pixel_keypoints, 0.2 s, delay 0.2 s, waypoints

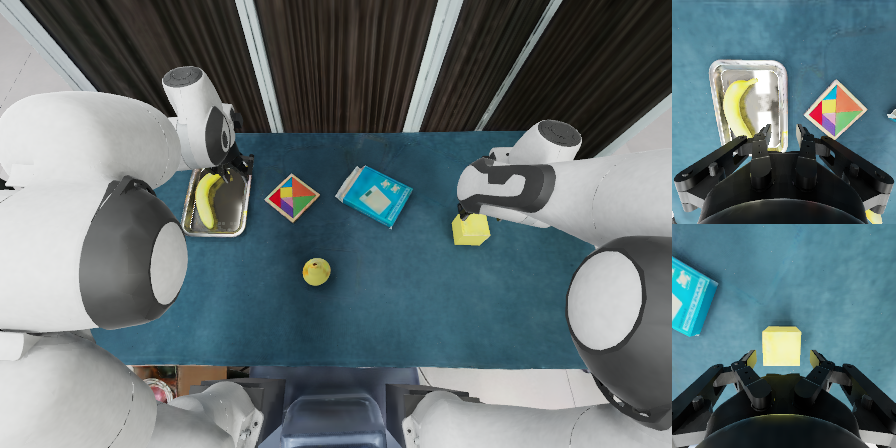R 374 -18 842, 1 41 91, 100 1 -1, 85. L -269 -126 876, 1 41 91, 100 1 -1, 40. Camera 869, -1 -41 -91

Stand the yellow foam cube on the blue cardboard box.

R656469550619500543654501544 L386389500411430500392430500
